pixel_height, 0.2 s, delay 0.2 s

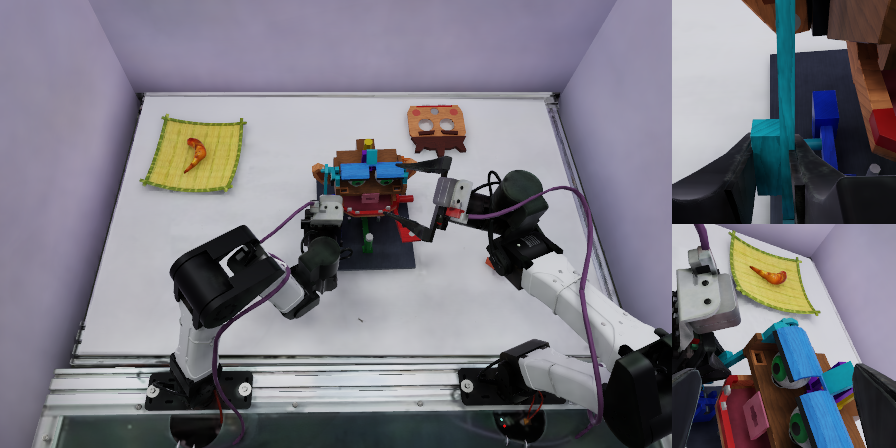R 111 670 440, -96 -4 27, 24 -54 81, 81. L -22 864 516, -2 6 100, 100 5 2, 18. Camera 954, 1 87 49, 100 -1 0

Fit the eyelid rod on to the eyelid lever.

R396191284500500500501 L322211091500500500517
